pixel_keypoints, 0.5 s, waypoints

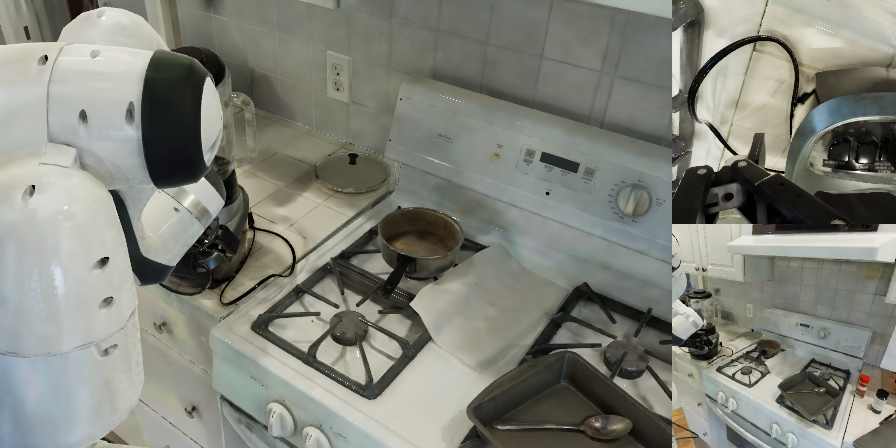R -226 53 1170, 18 47 86, -95 -15 28, 85. Camera 827, 0 -80 -60

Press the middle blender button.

R339480468393538471342524471
